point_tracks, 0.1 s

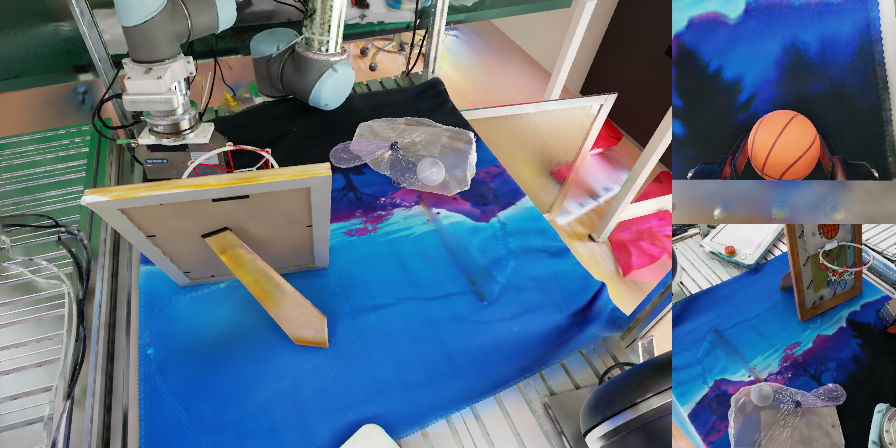R -272 -52 899, 3 78 62, -100 3 1, 62. Camera 660, -2 -67 -75
0: (183.4, 143.0, 0.824)
1: (218.4, 196.9, 0.898)
2: (177.0, 197.9, 0.899)

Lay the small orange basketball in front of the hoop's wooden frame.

0: (183.8, 142.0, 0.821)
1: (208.6, 196.4, 0.896)
2: (187.5, 196.9, 0.896)
